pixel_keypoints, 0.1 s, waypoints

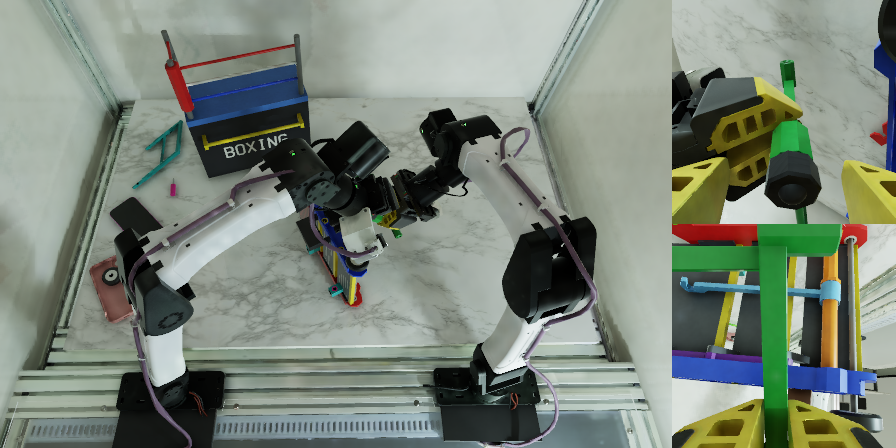R 86 -11 858, -70 52 49, 37 85 -37, 10. L 61 -21 808, 43 20 88, -87 35 35, 57. Camera 946, 1 -50 -87

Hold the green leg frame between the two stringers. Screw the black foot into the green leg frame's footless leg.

R594423519538460515543474528 L494446459504487466547461464
